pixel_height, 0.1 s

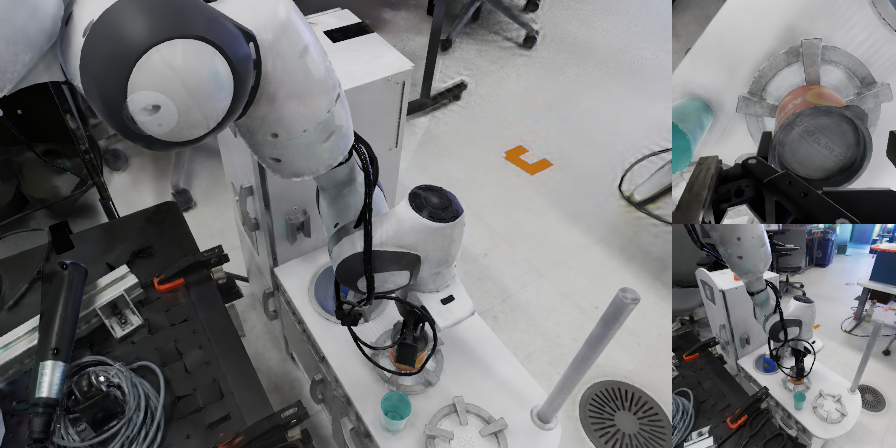R 131 802 450, 2 100 1, 29 -1 96, 86. Camera 868, 0 74 67, 100 0 0

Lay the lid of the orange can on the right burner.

R408339080499499502499
